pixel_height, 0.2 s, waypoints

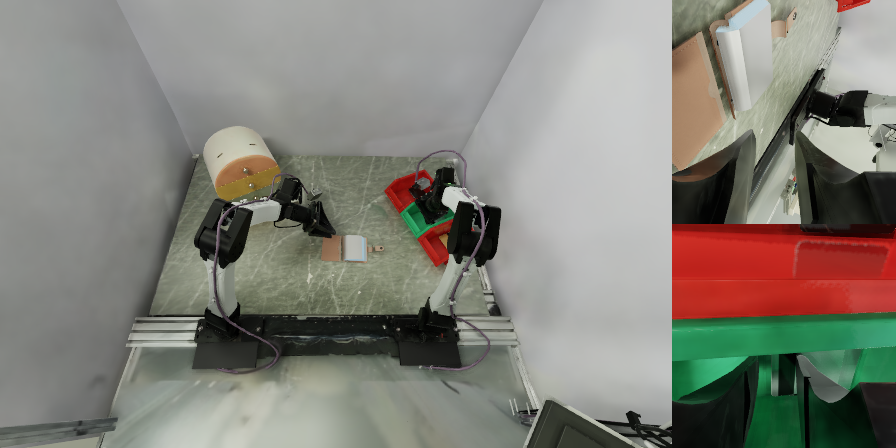R 393 933 602, 1 93 36, 87 -19 46, 27. L 8 871 500, 90 44 -3, 44 -90 0, 24. Camera 956, 3 85 52, 100 -3 0

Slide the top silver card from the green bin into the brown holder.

R427222023496497505499 L330232085501500501499
